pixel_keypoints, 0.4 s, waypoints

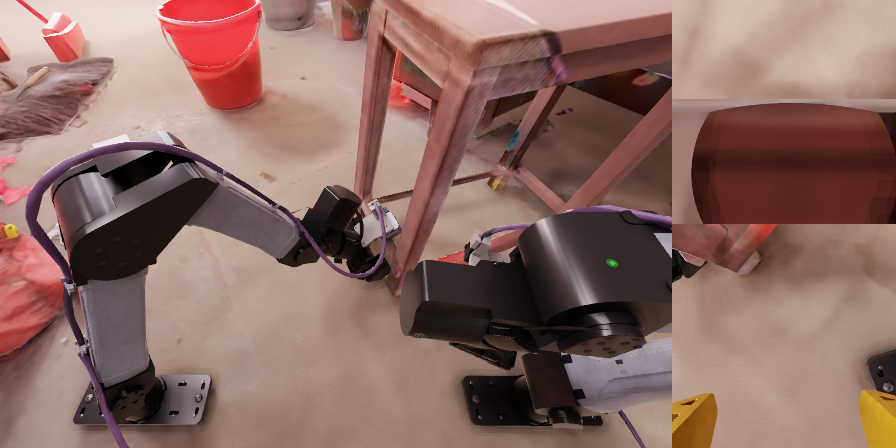R 154 137 417, -4 33 94, 92 39 -10, 70. L 98 59 643, 76 19 63, 32 73 -60, 69. Camera 563, 0 -63 -77

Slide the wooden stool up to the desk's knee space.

R654642500578625501642667500 L512524474567561460548506468
